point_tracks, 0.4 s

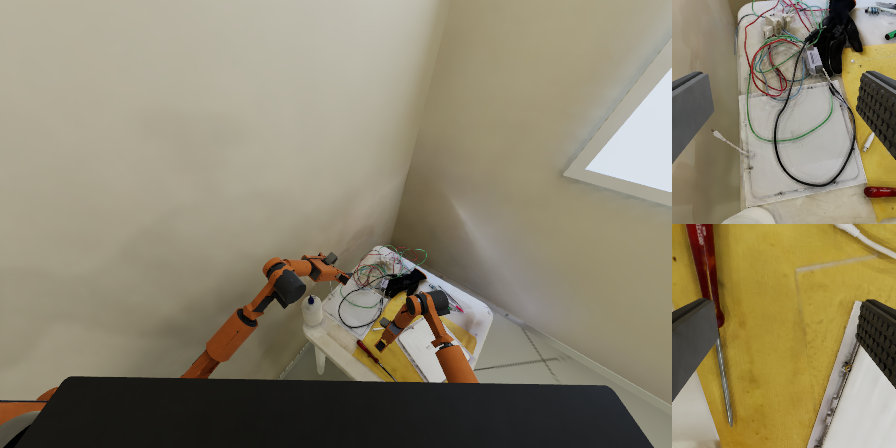R 186 434 848, -6 67 74, 75 -46 48, 71. L 24 155 800, 51 17 84, 69 50 -52, 73. Base. Camera 974, -1 -72 -70
0: (394.1, 330.5, 0.759)
1: (377.9, 349.8, 0.826)
2: (393.7, 332.5, 0.869)
10: (323.6, 268.3, 0.699)
11: (352.4, 276.5, 0.776)
12: (333.7, 260.6, 0.824)
base: (0.000, 0.000, 0.000)

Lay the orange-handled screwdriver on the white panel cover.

0: (372.8, 334.5, 0.742)
1: (356.9, 353.1, 0.810)
2: (373.7, 334.3, 0.856)
10: (323.6, 268.3, 0.699)
11: (352.4, 276.5, 0.776)
12: (333.6, 260.6, 0.824)
base: (0.000, 0.000, 0.001)
